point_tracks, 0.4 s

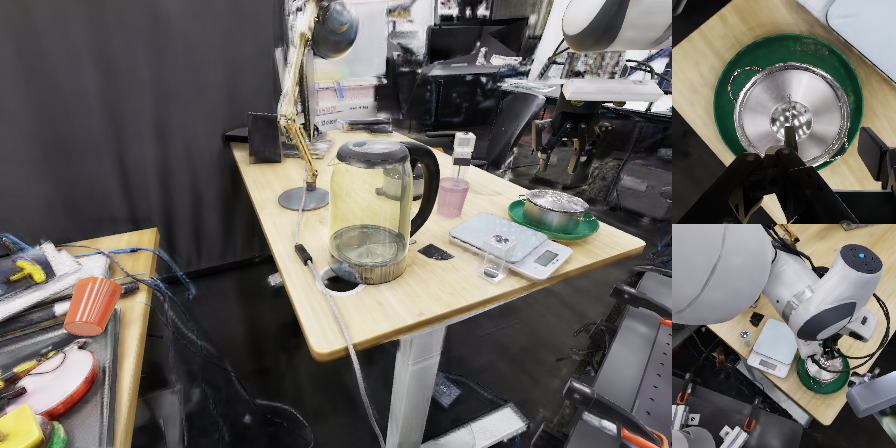R 474 -121 692, 1 88 47, -97 -11 22, 51. Camera 388, -1 -87 -49
0: (577.5, 108.3, 0.636)
1: (576.9, 168.5, 0.685)
2: (539.9, 166.2, 0.700)

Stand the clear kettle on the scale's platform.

0: (547.0, 72.5, 0.597)
1: (553.1, 142.2, 0.622)
2: (504.3, 136.3, 0.663)
